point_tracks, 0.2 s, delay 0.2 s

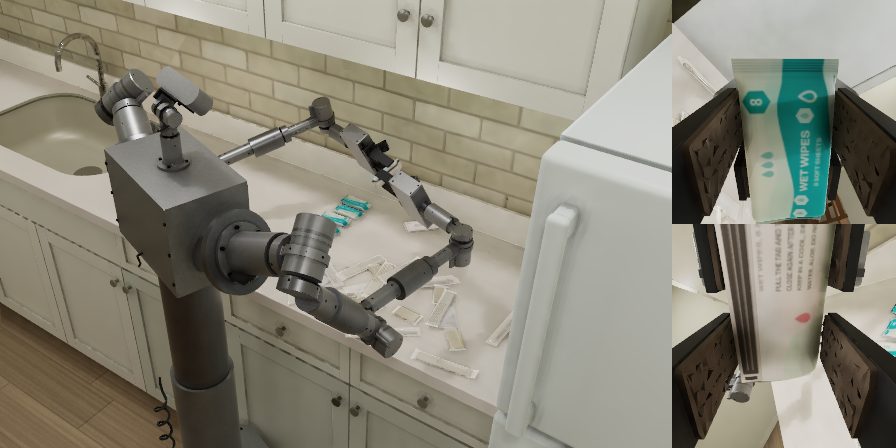R 130 -118 1983, -59 -47 66, 40 55 74, 41. L 148 -150 1998, 59 47 -66, -40 -54 -74, 43. Camera 1275, 0 -83 -56
0: (414.2, 199.9, 1.903)
1: (380.6, 173.0, 1.960)
2: (388.6, 186.6, 2.005)
10: (363.9, 150.2, 2.077)
11: (387.1, 161.0, 1.974)
12: (395.2, 175.1, 2.021)

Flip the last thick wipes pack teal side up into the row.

0: (414.3, 199.9, 1.903)
1: (380.9, 173.4, 1.962)
2: (388.4, 186.1, 2.004)
10: (363.8, 150.2, 2.077)
11: (387.7, 162.0, 1.978)
12: (394.6, 174.1, 2.017)
